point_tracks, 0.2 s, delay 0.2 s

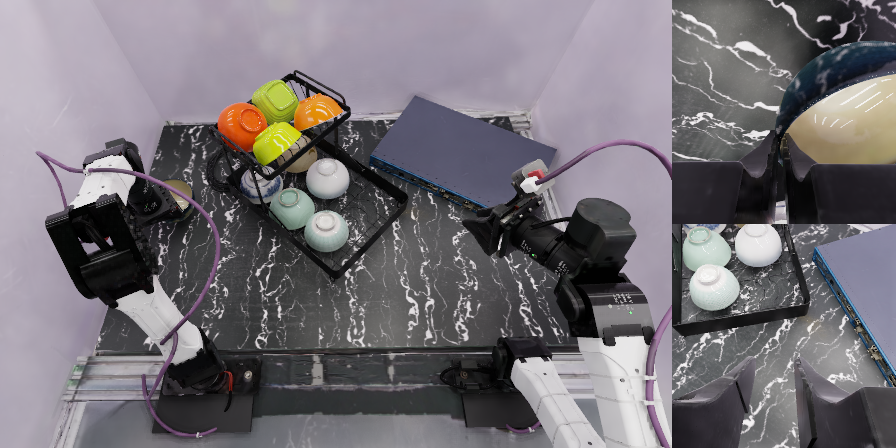R 246 -12 655, -55 -53 64, 81 -51 28, 30. L -391 -23 917, -5 43 90, -58 -75 33, 4. Camera 850, -2 -51 -86
0: (537.2, 257.1, 0.578)
1: (465.7, 224.2, 0.648)
2: (485.9, 209.9, 0.662)
10: (158.6, 189.4, 0.809)
11: (175.1, 211.0, 0.921)
12: (179.4, 218.2, 0.913)

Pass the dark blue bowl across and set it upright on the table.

0: (537.1, 256.9, 0.578)
1: (465.7, 224.1, 0.648)
2: (485.7, 209.9, 0.662)
10: (161.7, 191.6, 0.819)
11: (178.5, 213.5, 0.930)
12: (182.0, 219.4, 0.924)
